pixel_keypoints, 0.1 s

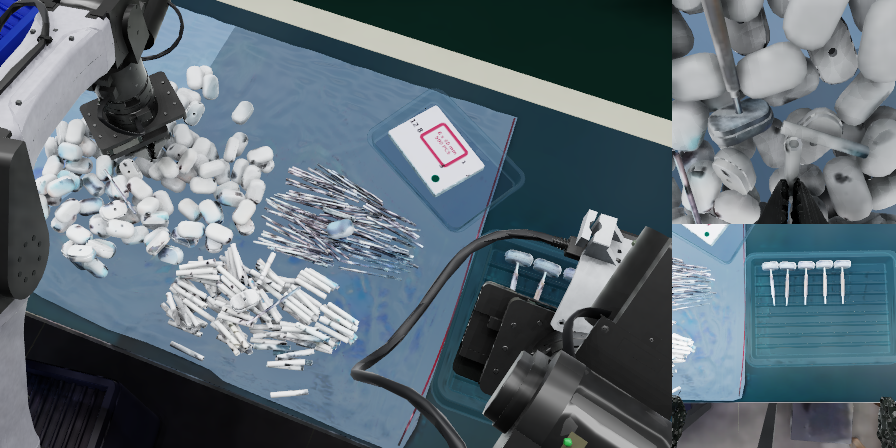R 166 91 592, 19 -5 98, 92 35 -16, 94. L -225 -88 959, -1 43 90, 87 -44 21, 5. Camera 890, 0 -41 -91

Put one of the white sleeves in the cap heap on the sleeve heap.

R739742500 L289297487320379488304389489
